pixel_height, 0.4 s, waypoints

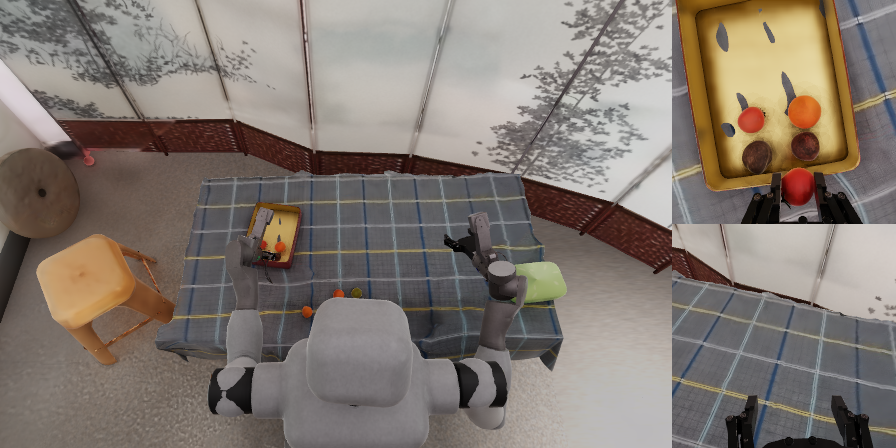R 374 1138 582, -18 57 80, 97 -4 25, 70. L -248 1307 595, 12 92 38, 96 0 -29, 30. Camera 1397, -1 88 48, 100 1 0

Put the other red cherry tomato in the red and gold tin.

L263229082494483502493
